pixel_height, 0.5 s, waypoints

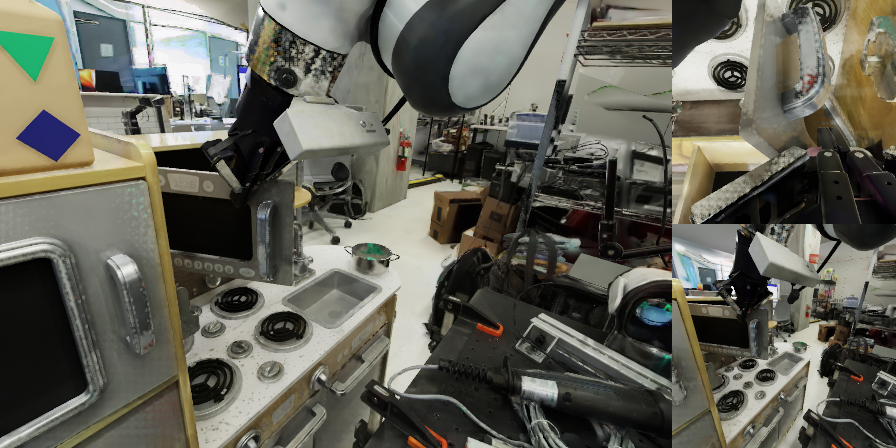R -118 126 409, -41 85 33, -63 0 -77, 0. Camera 511, 2 36 93, 100 -5 0

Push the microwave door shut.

R254182384502496502500
